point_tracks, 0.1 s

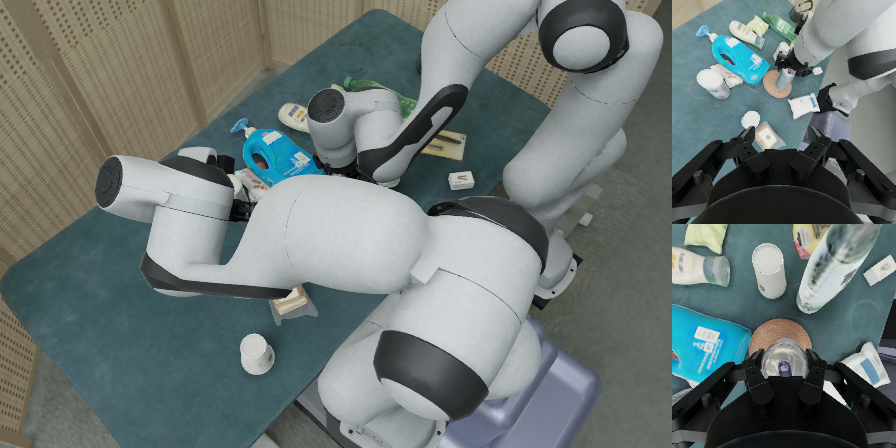R 23 -106 1251, 13 33 94, 89 37 -25, 63. L -150 -13 976, 46 13 88, 89 3 -46, 85. Camera 1121, 1 -52 -86
0: (339.8, 156.9, 1.139)
1: (330.3, 173.4, 1.262)
2: (361.6, 185.6, 1.241)
10: (212.5, 206.6, 0.870)
11: (278.8, 217.5, 0.952)
12: (232.8, 216.0, 1.000)

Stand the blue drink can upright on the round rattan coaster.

0: (337.0, 159.3, 1.145)
1: (322.7, 173.5, 1.269)
2: (361.7, 189.8, 1.245)
10: (208.0, 213.8, 0.885)
11: (276.9, 207.2, 0.957)
12: (235.2, 216.7, 1.014)
